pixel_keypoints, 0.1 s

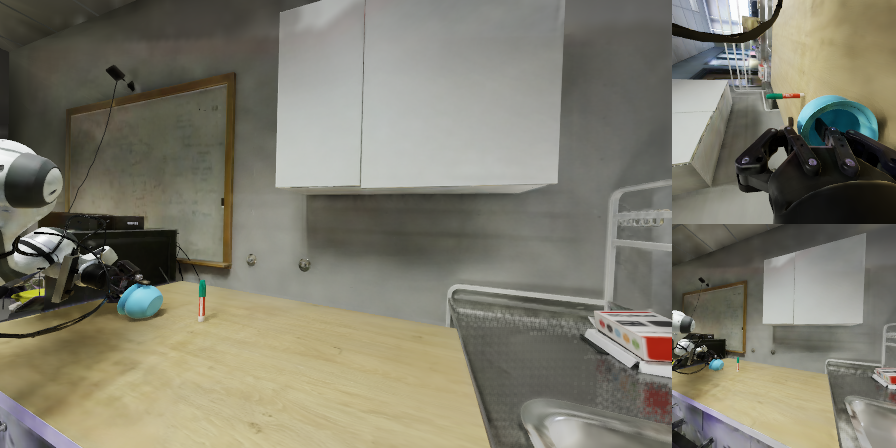R -613 206 747, 96 29 -1, -29 96 1, 41. Camera 325, 3 -100 -1

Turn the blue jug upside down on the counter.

R270578499308583501303606501
